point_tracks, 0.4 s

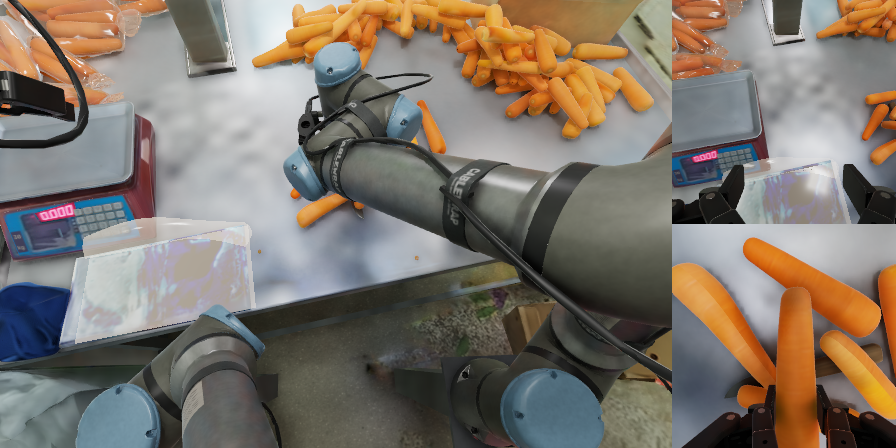R 32 -125 793, 9 40 91, 6 -92 40, 37. L -373 -136 406, -2 -9 100, 100 -2 2, 87. Camera 752, 0 -39 -92
0: (346.6, 140.9, 0.684)
1: (348.8, 182.4, 0.782)
2: (349.9, 162.4, 0.804)
10: (-87.2, 80.2, 0.286)
11: (79.1, 113.3, 0.407)
12: (-9.2, 114.6, 0.405)

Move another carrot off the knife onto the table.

0: (368.5, 103.2, 0.581)
1: (365.7, 148.8, 0.688)
2: (368.0, 141.2, 0.695)
